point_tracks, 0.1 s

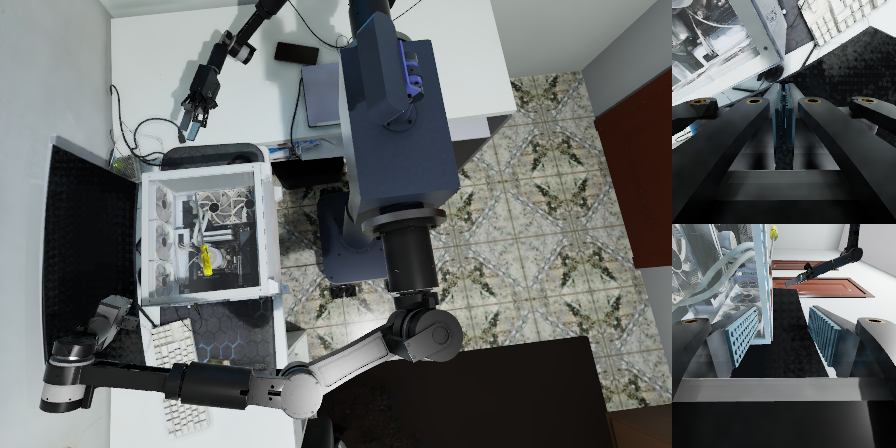R -443 -276 1072, -24 93 -26, 2 -26 -96, 48. L -539 214 909, -33 4 94, -35 92 -16, 2. Camera 1271, 0 -21 -98
0: (201.5, 98.0, 1.103)
1: (192.1, 137.5, 1.105)
2: (183.5, 125.9, 1.039)
10: (111.3, 318.0, 0.796)
11: (121.6, 312.5, 0.907)
12: (125.5, 304.1, 0.911)

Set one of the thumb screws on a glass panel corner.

0: (201.5, 98.0, 1.103)
1: (192.2, 137.7, 1.106)
2: (183.3, 125.7, 1.038)
10: (104.1, 308.0, 0.772)
11: (115.0, 302.7, 0.883)
12: (119.0, 295.0, 0.887)
